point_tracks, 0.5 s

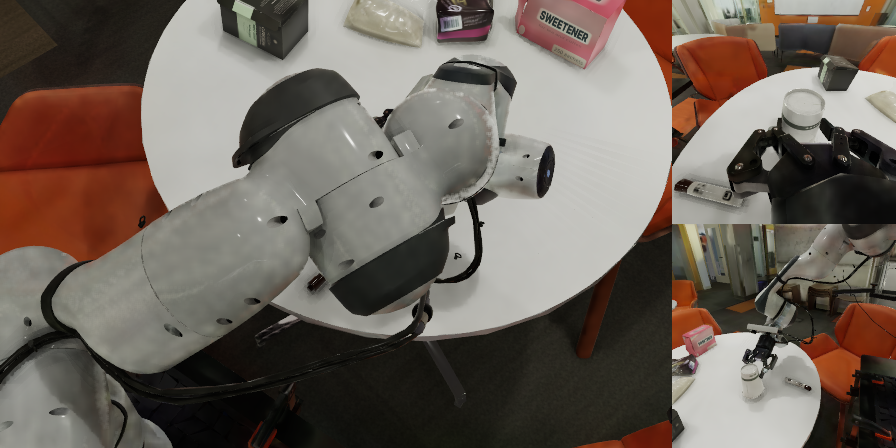R 17 -130 1328, -75 -18 64, 55 -72 43, 69. Camera 1162, 0 -51 -86
0: (409.0, 150.2, 1.252)
1: (331.2, 159.7, 1.309)
2: (362.0, 121.2, 1.347)

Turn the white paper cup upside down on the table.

0: (409.2, 155.2, 1.267)
1: (332.2, 164.6, 1.324)
2: (362.9, 126.2, 1.363)
